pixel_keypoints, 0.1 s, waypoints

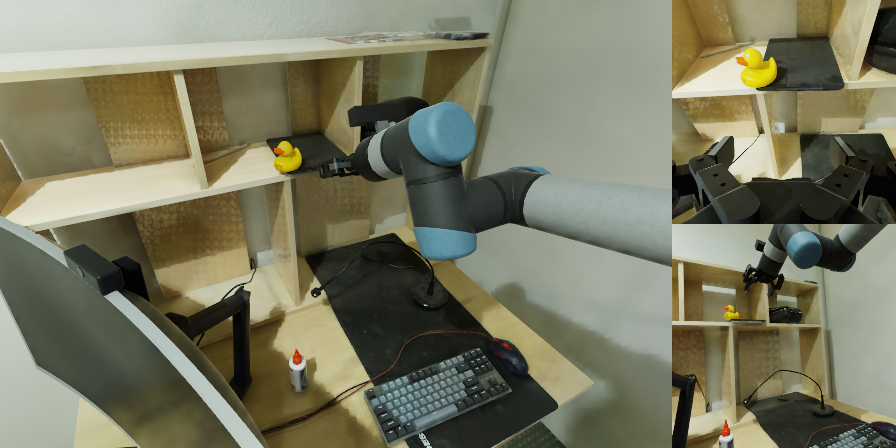R 20 -106 681, -40 1 92, 90 -18 39, 85. Camera 867, 0 -83 -55

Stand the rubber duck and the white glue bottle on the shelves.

R506392598457406577501393577
